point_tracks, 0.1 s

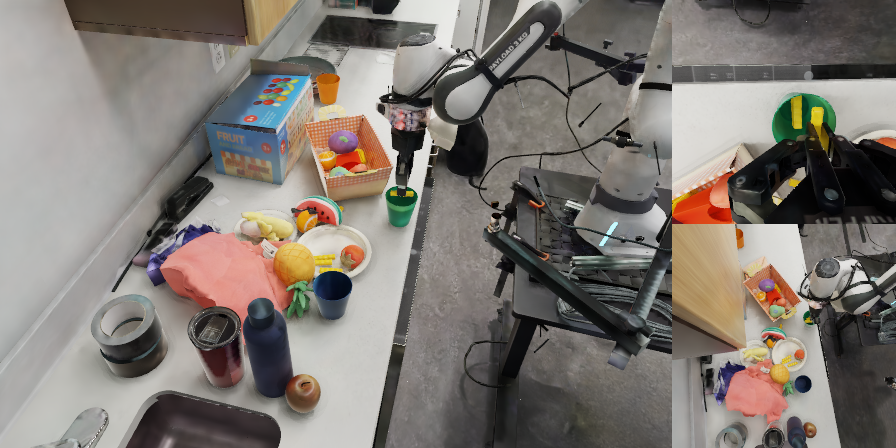R 156 -82 1170, 0 80 60, -24 58 -78, 11. Camera 850, -1 -73 -68
0: (407.0, 143.4, 1.098)
1: (403.3, 185.8, 1.182)
2: (401.4, 192.7, 1.158)

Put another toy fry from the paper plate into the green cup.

0: (406.9, 150.2, 1.111)
1: (402.6, 192.5, 1.192)
2: (401.5, 197.1, 1.176)
